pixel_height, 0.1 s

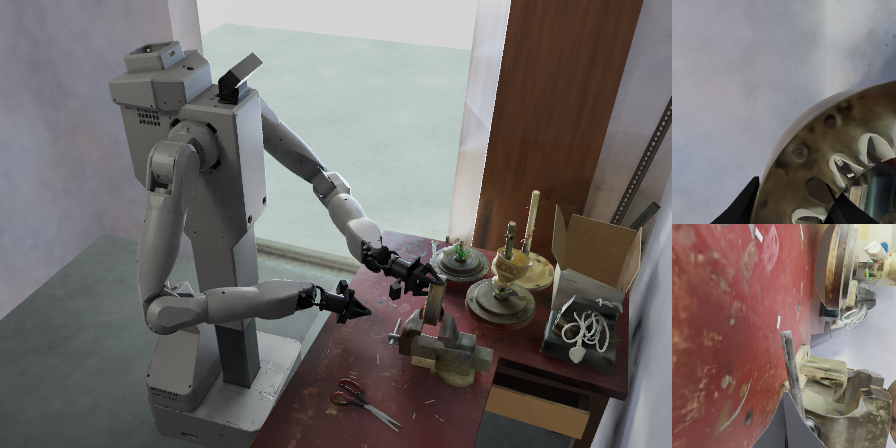R 102 1307 1408, 95 32 -1, 32 -95 -1, 0. L 287 1078 1258, 79 4 -61, -3 100 2, 34. Base. Camera 1365, 0 56 83, 100 0 0

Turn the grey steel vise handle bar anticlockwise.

R365311060500499499500 L439288287501499501466 B500500500
